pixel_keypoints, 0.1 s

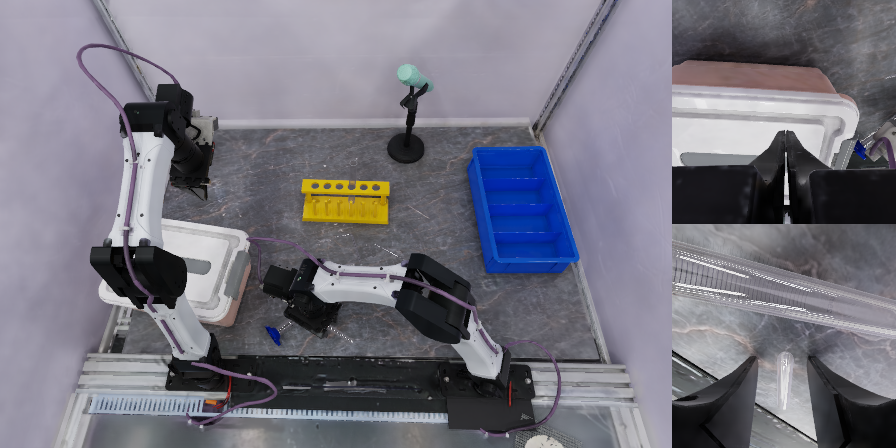R -23 241 963, -1 47 88, 53 -74 41, 38. L -286 -67 881, 6 27 96, 99 7 -8, 0. Camera 967, -4 -50 -87

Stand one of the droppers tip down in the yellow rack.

R491631502490657510494646494 L345421500373454500364453500
